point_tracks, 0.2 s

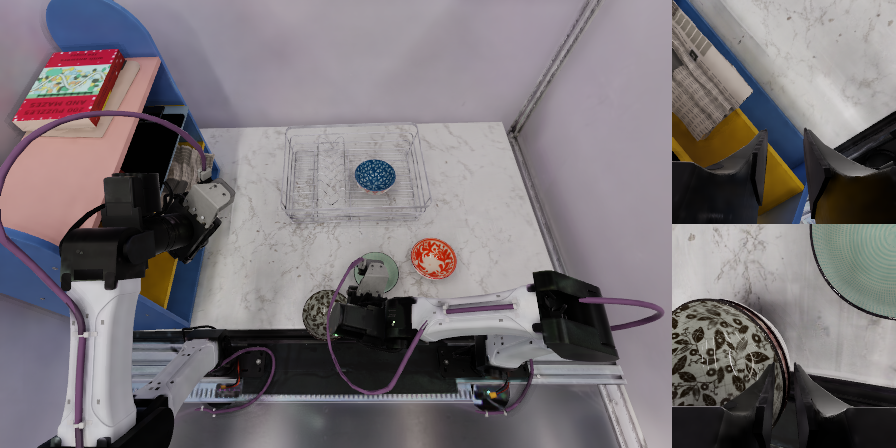R 32 213 798, -26 -12 96, 95 12 28, 15. L -271 22 659, 20 -14 97, 72 69 -5, 29. Camera 858, -3 -50 -87
0: (367.2, 335.6, 0.683)
1: (342.4, 313.1, 0.793)
2: (356.5, 313.8, 0.803)
10: (153.8, 247.9, 0.543)
11: (207.0, 243.9, 0.658)
12: (189.4, 226.5, 0.660)

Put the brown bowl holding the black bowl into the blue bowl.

0: (367.5, 335.5, 0.683)
1: (344.0, 314.2, 0.794)
2: (354.9, 314.7, 0.802)
10: (153.8, 248.0, 0.543)
11: (207.1, 244.0, 0.658)
12: (189.4, 226.6, 0.660)
